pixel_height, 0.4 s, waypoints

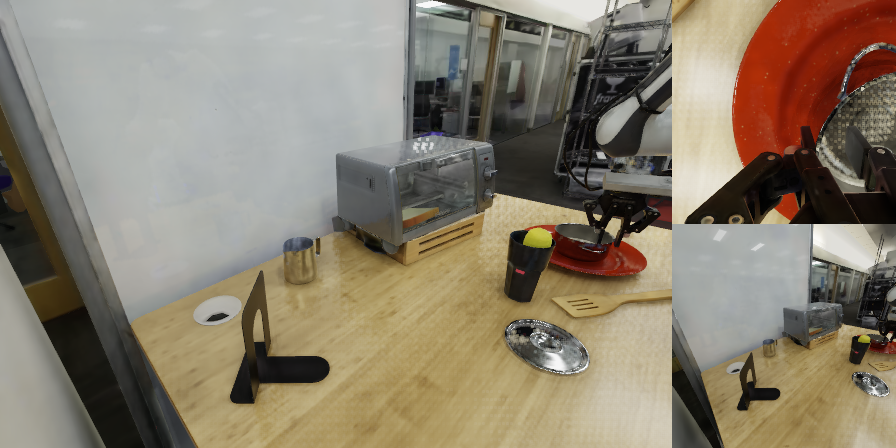R 635 366 686, 0 100 0, -86 0 51, 30. Camera 419, -1 41 91, 100 3 0

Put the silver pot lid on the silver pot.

R610227100500485500501
